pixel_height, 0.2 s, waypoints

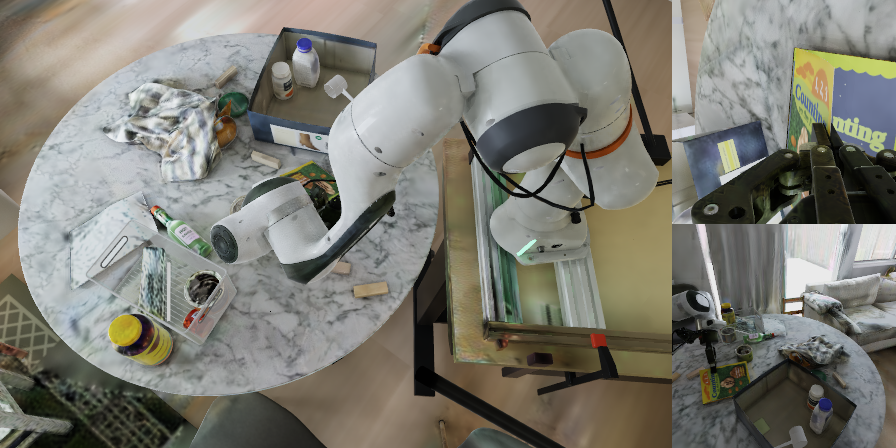R -20 913 505, 48 66 58, -39 75 -53, 4. Camera 992, 0 89 45, 100 0 0

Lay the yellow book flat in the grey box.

R321199133497499501496
